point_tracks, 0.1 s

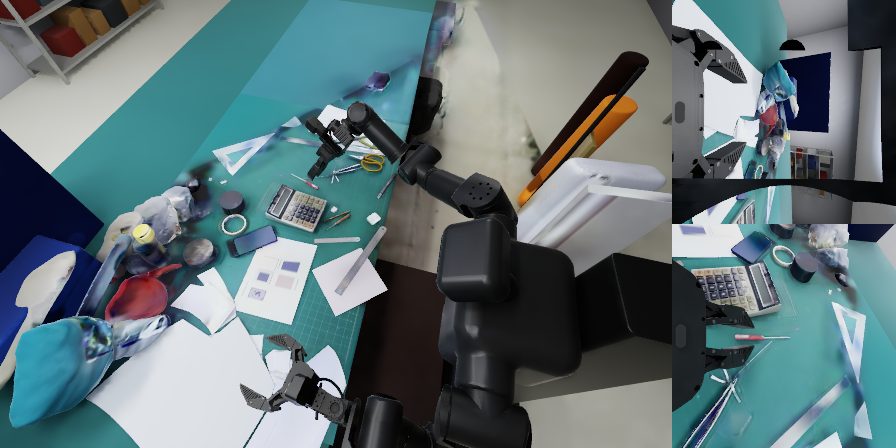R -89 -200 1294, -44 48 76, 56 -52 65, 34. L -207 326 770, -88 -21 42, 42 -76 50, 108. Camera 1037, 1 -55 -84
0: (326.3, 155.8, 1.203)
1: (309.9, 177.6, 1.276)
2: (318.0, 172.1, 1.311)
10: (291.3, 379.5, 0.719)
11: (264.4, 334.4, 0.802)
12: (235.2, 385.8, 0.738)

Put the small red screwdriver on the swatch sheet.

0: (326.2, 155.8, 1.203)
1: (309.9, 177.6, 1.276)
2: (317.9, 172.1, 1.311)
